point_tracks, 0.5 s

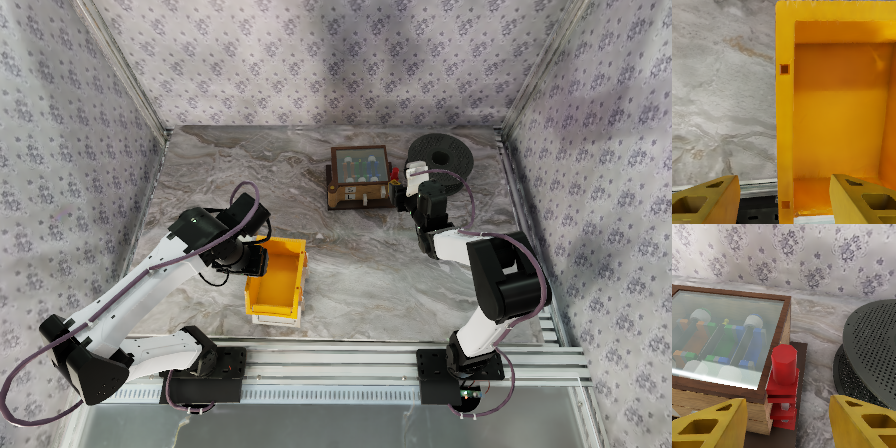R 182 -114 994, -22 -64 74, 97 -21 11, 40. L -197 91 817, 2 30 95, 100 8 -5, 43. Camera 952, 0 -49 -87
0: (420.6, 209.0, 0.906)
1: (392.7, 184.1, 0.991)
2: (413.8, 179.7, 0.998)
10: (231.4, 252.8, 0.702)
11: (261.1, 266.1, 0.815)
12: (233.4, 263.6, 0.818)

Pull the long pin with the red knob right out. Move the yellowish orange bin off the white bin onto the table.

0: (414.0, 201.1, 0.943)
1: (387.5, 178.2, 1.028)
2: (407.7, 174.1, 1.035)
10: (237.9, 254.0, 0.734)
11: (266.0, 266.1, 0.847)
12: (239.5, 263.4, 0.850)
